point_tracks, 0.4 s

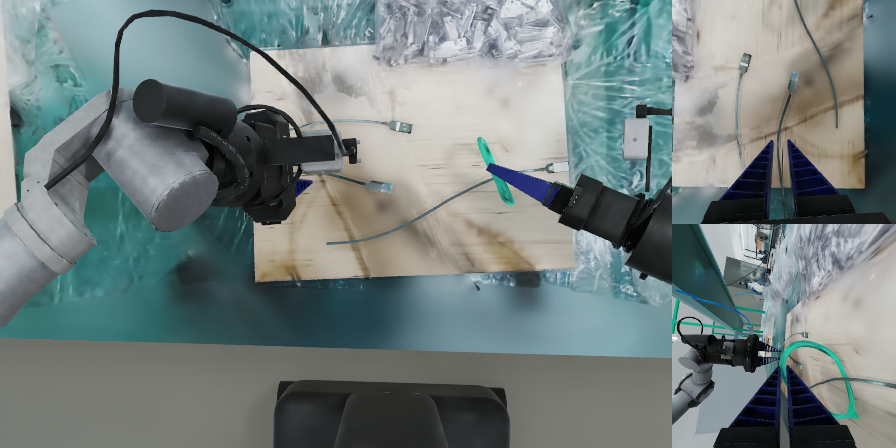R 181 -62 763, -85 -47 26, 33 -8 94, 9. L -36 -62 824, 50 -1 87, 9 100 -3, 20. Camera 856, -8 -3 -100
0: (597.8, 218.0, 0.733)
1: (495.6, 168.5, 0.750)
2: (498.3, 168.4, 0.777)
10: (245.7, 167.2, 0.719)
11: (307.6, 189.4, 0.823)
12: (304.8, 156.7, 0.824)

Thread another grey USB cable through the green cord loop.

0: (597.7, 218.0, 0.733)
1: (496.0, 168.5, 0.754)
2: (497.9, 168.4, 0.773)
10: (232.3, 166.1, 0.729)
11: (295.0, 188.8, 0.833)
12: (292.0, 155.8, 0.835)
